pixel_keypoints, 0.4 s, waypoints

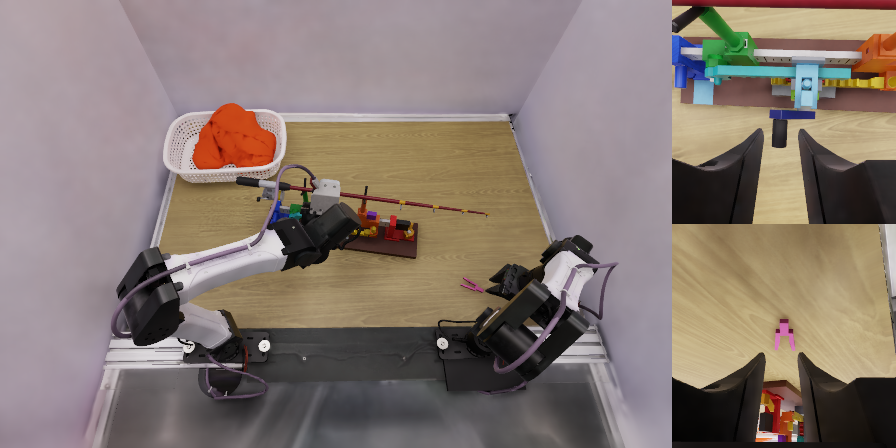R 398 158 930, -12 40 91, -49 78 -40, 28. L -38 15 897, 4 -36 93, 99 11 0, 31. Camera 938, 1 -49 -87

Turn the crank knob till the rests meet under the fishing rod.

R685574500660580502654608498 L489504486507490491483484496
